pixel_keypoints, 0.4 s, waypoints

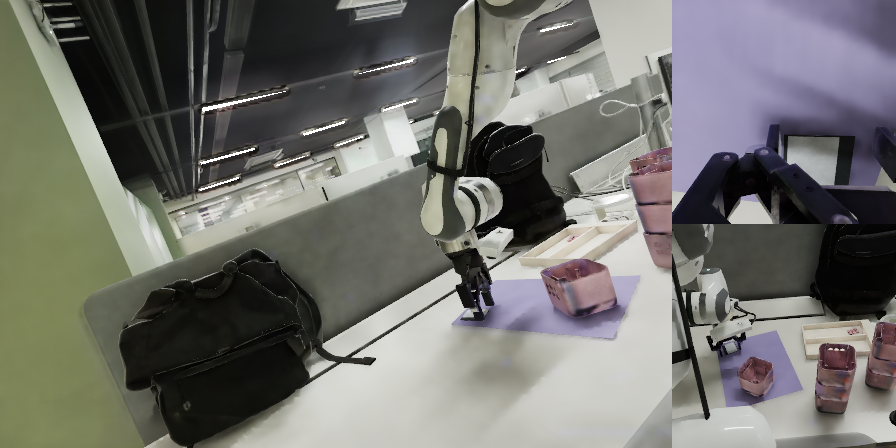R 362 210 804, 38 93 5, -63 30 -72, 66. Camera 399, -36 -93 -7

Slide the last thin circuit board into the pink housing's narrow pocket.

R631567508652622506642646513
